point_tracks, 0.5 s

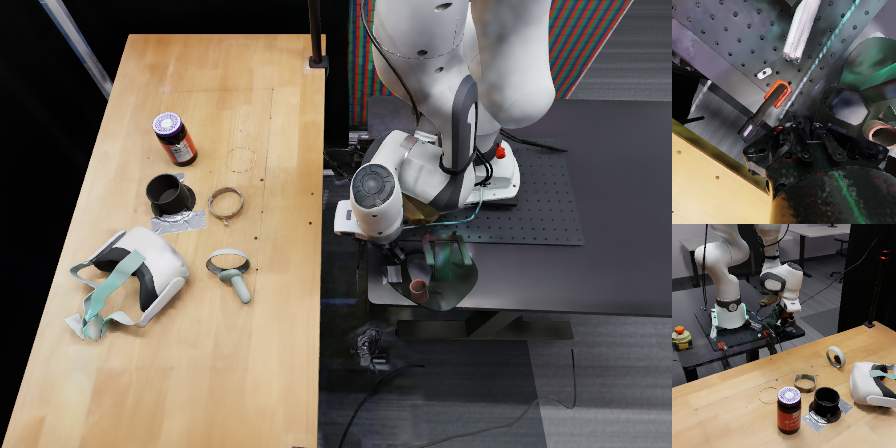R 115 53 986, 17 33 93, 59 72 -36, 19. Camera 904, -1 -45 -89
0: (382.6, 230.4, 0.875)
1: (380.6, 240.7, 0.994)
2: (391.4, 253.4, 0.979)

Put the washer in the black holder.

0: (383.2, 224.9, 0.850)
1: (383.7, 239.4, 0.965)
2: (389.4, 246.0, 0.958)
